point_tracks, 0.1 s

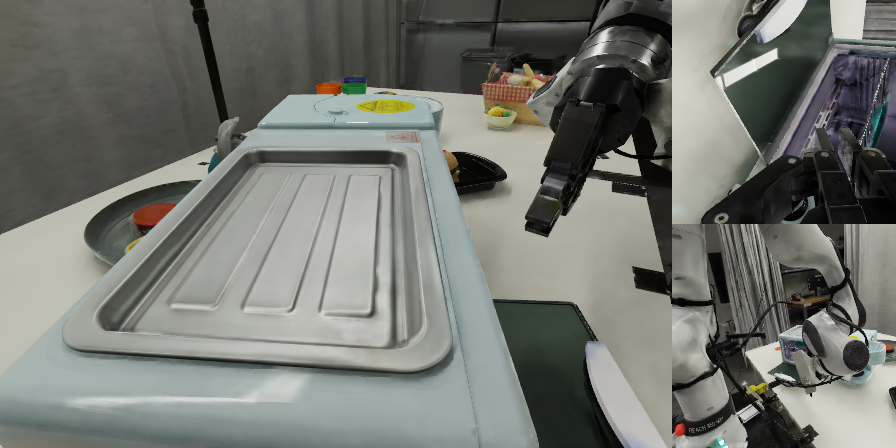R 186 -7 359, -55 77 -32, -31 -54 -78, 13. Camera 315, -4 -87 -49
0: (589.1, 124.7, 0.397)
1: (540.7, 226.5, 0.372)
2: (544.2, 206.0, 0.346)

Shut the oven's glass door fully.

0: (545.0, 163.9, 0.483)
1: (536.9, 258.2, 0.446)
2: (543.5, 245.8, 0.419)
